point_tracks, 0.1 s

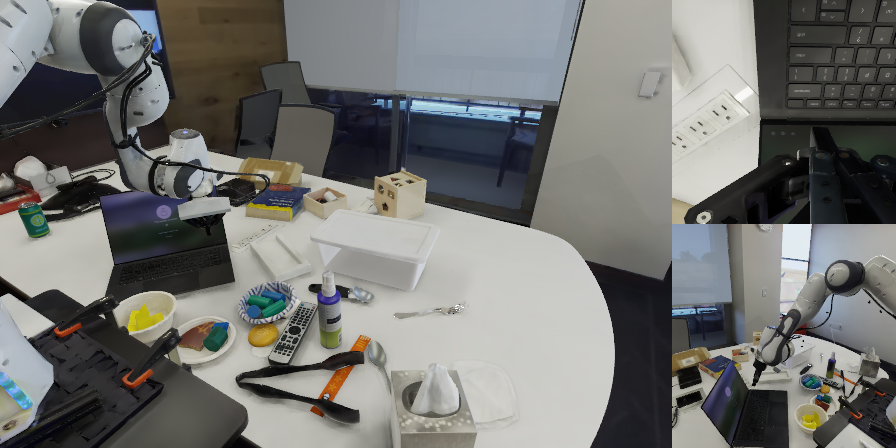R -396 22 1188, -6 73 68, -94 19 -28, 1. Camera 655, -3 -88 -47
0: (201.4, 201.4, 1.106)
1: (211.9, 230.5, 1.191)
2: (205.0, 231.7, 1.185)

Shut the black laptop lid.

0: (179.1, 168.6, 1.078)
1: (191.3, 201.4, 1.161)
2: (184.3, 202.4, 1.155)
